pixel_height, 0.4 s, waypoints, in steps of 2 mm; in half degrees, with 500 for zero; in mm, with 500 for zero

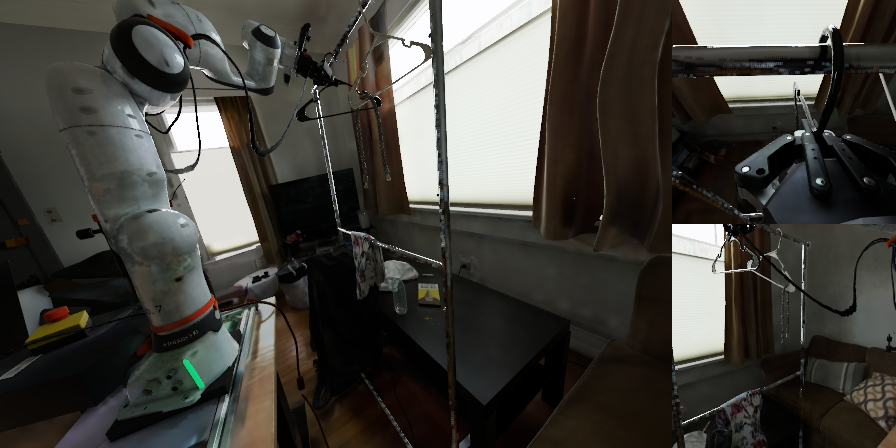R 68 -381 899, 84 43 33, 36 0 -93, 6. Camera 711, -4 23 97, 98 18 0

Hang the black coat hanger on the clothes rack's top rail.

R336083546501500499494
